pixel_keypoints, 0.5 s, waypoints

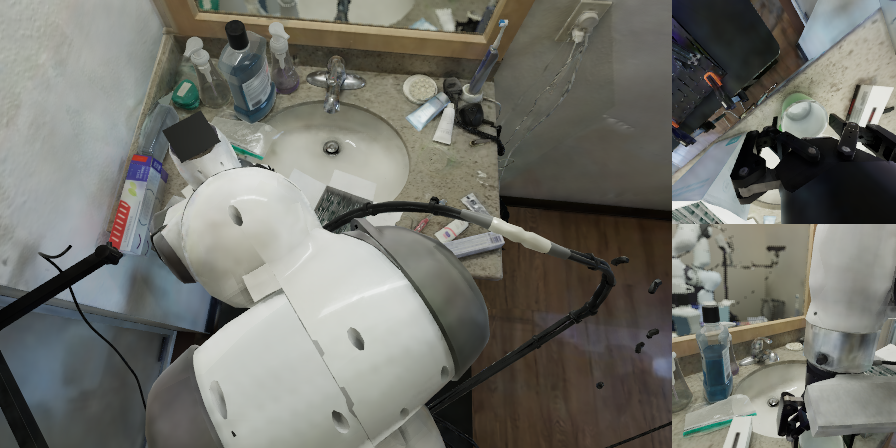R -202 -8 881, -1 32 95, -77 -61 20, 88. Camera 909, 1 -33 -94

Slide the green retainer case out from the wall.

R387440432420498443383451442
